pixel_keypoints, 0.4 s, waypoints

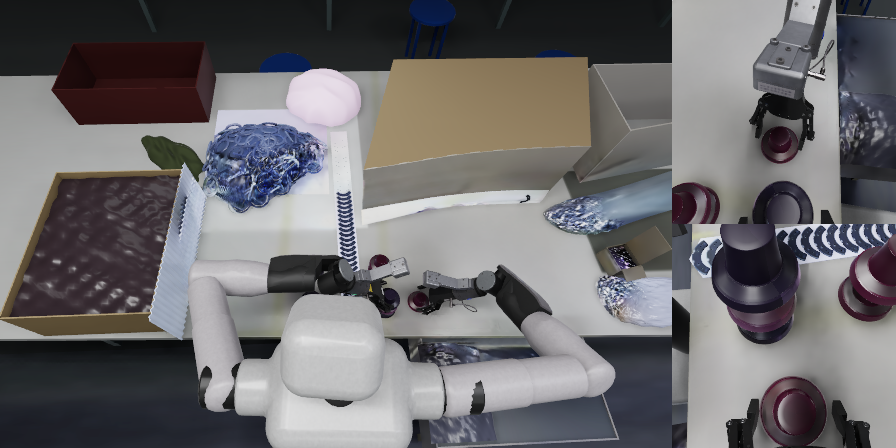R 283 245 1262, -61 31 73, 16 -86 49, 69. L 153 214 1158, 58 31 75, 17 86 -49, 70. Camera 1252, 2 -49 -87

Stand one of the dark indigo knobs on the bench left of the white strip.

R615601500584632498585590502 L533596514557627513550586512
